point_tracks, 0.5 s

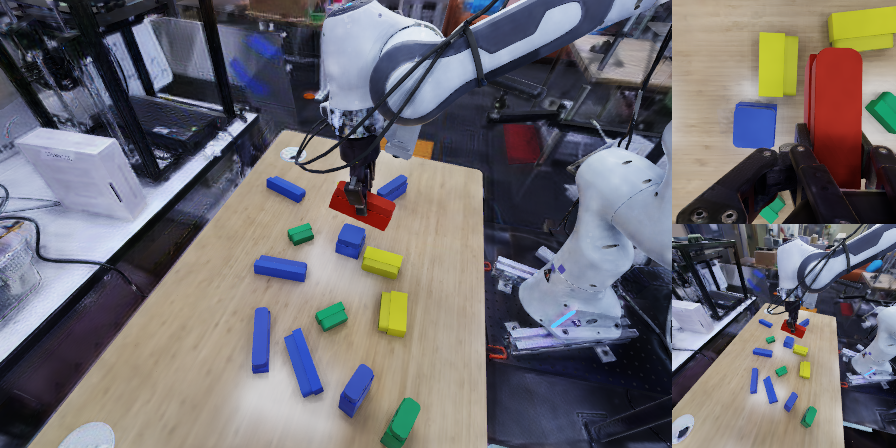R 57 -41 673, 12 75 65, -32 65 -69, 32. Camera 686, 5 -69 -72
0: (359.6, 151.7, 0.595)
1: (367.0, 196.6, 0.691)
2: (360.4, 212.0, 0.655)

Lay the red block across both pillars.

0: (345.1, 175.3, 0.548)
1: (355.8, 226.6, 0.629)
2: (351.9, 233.4, 0.615)
